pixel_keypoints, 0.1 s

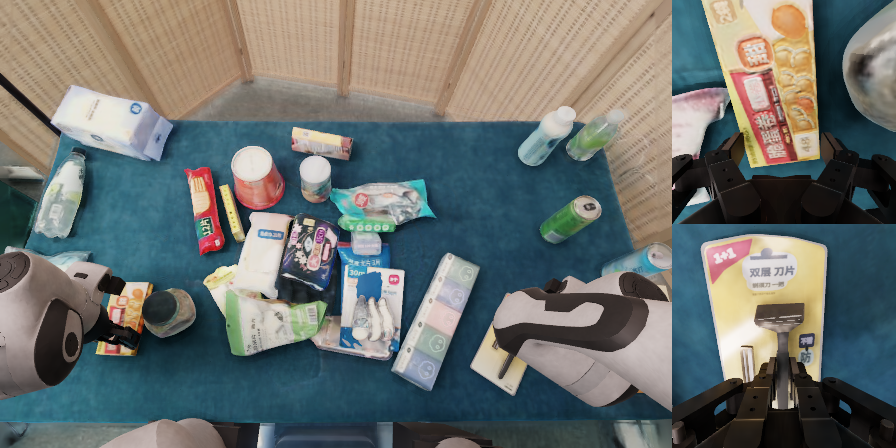R 368 249 792, -9 48 87, 83 53 -20, 10. L -439 230 778, -4 51 86, 98 18 -6, 69. Camera 851, 2 -38 -93

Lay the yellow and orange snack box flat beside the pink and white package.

R715662500676679499686688502 L250648511300681511261667511
